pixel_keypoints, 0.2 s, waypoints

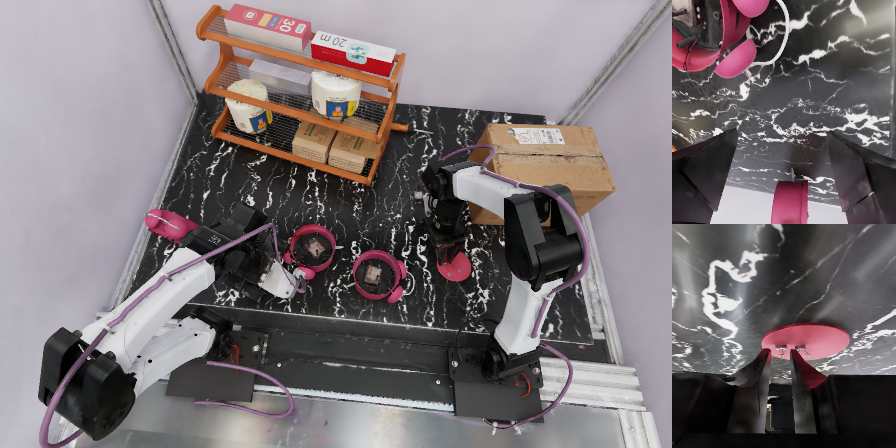R 271 84 927, 5 63 78, 96 -25 14, 16. L -183 85 852, 24 25 94, -43 89 -13, 85. Camera 882, 1 -45 -89

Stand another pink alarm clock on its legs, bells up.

R617506500 L401532496414587487446529484
